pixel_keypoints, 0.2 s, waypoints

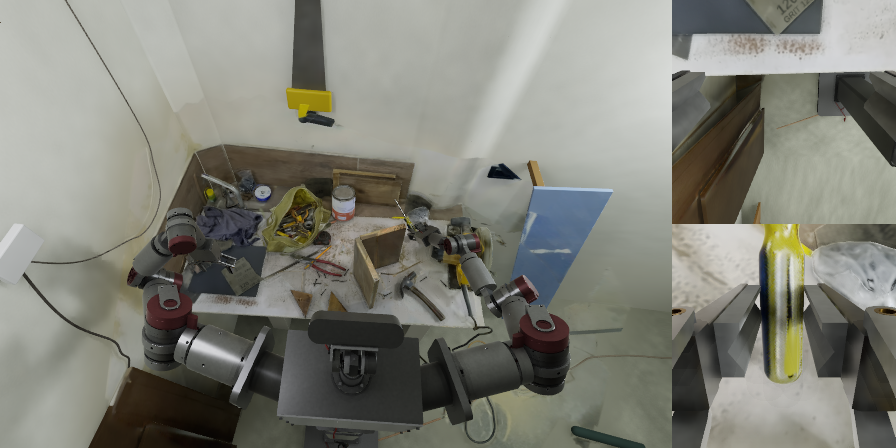R 347 22 1610, -17 -16 97, 85 -53 6, 24. L -407 162 1249, 2 52 86, 100 6 -6, 82. Camera 1441, -1 -53 -85

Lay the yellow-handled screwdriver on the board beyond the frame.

R584519520571513518576509518 L373547500398571500370568500
